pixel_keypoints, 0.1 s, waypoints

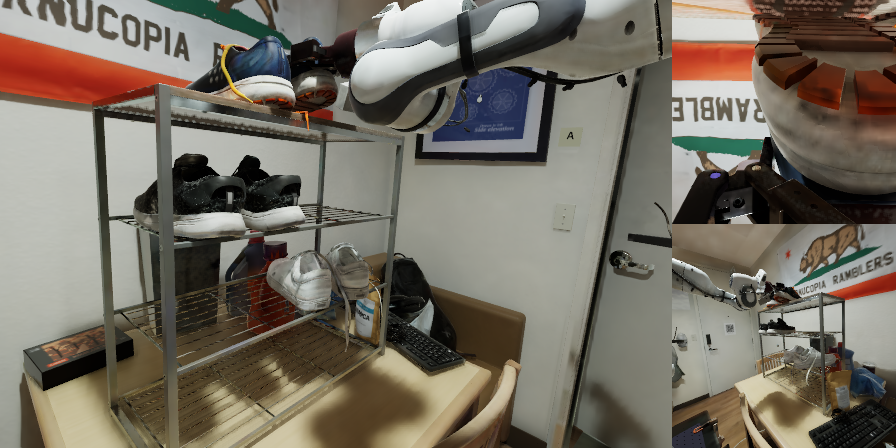R -64 -314 676, -72 -14 68, -69 10 -72, 82. Camera 541, 6 -98 -16

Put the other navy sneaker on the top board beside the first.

R513269511480287489458277532
